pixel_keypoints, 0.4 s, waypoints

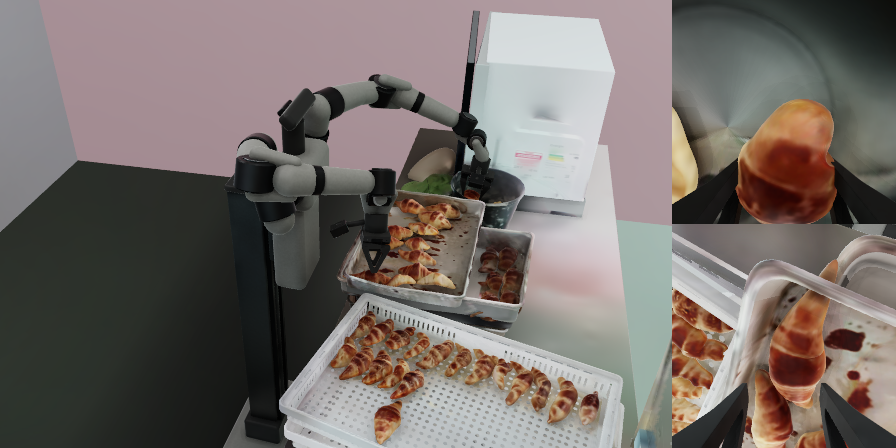R 91 100 1650, -4 96 29, -2 -29 96, 45. L 431 -86 2156, -15 88 45, -96 -25 16, 48. Base. Camera 1318, 0 -83 -56

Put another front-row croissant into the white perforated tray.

R540496503538572505536560501 L643412502625460502643467502 B500500500
